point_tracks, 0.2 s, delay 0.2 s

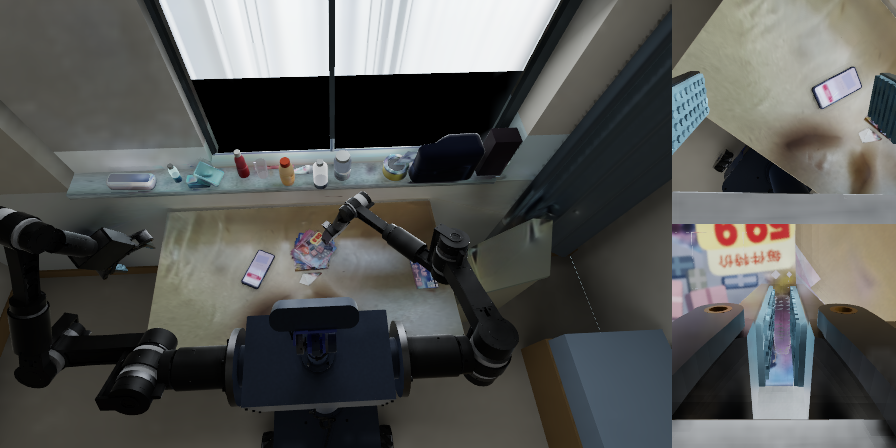R -33 68 1541, -20 30 93, 73 -60 34, 8. L -540 90 993, -1 19 98, 73 -67 14, 84. Camera 1413, 1 -49 -87
0: (333.6, 232.1, 1.429)
1: (325.8, 241.9, 1.536)
2: (330.6, 237.9, 1.546)
10: (112.8, 252.0, 0.876)
11: (154.2, 244.1, 1.000)
12: (123.4, 270.0, 0.986)

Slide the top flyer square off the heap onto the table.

0: (354.7, 222.1, 1.405)
1: (347.1, 231.0, 1.517)
2: (351.2, 228.9, 1.522)
10: (113.2, 252.7, 0.877)
11: (154.4, 244.8, 1.002)
12: (123.7, 270.6, 0.988)
